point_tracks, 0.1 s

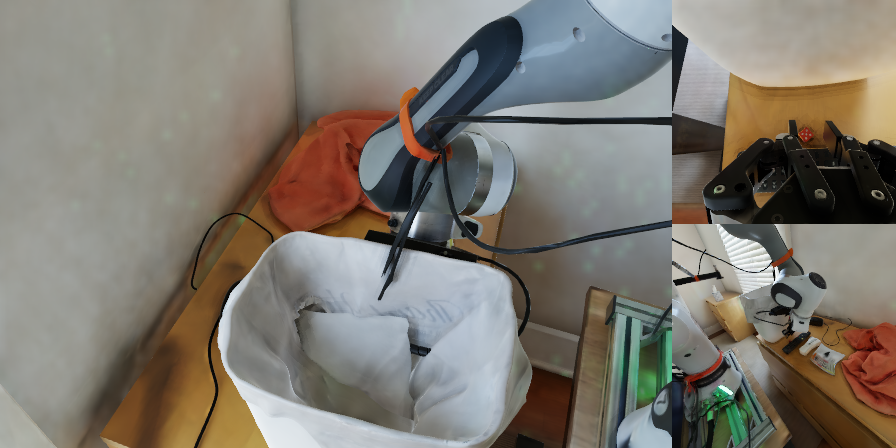R 88 173 792, -16 95 26, -94 -23 26, 35. Camera 744, 0 -70 -71
0: (412.5, 265.7, 0.761)
1: (414.9, 348.2, 0.785)
2: (378.4, 337.5, 0.799)

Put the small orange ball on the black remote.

0: (411.0, 271.6, 0.767)
1: (411.5, 352.8, 0.792)
2: (375.2, 341.3, 0.806)
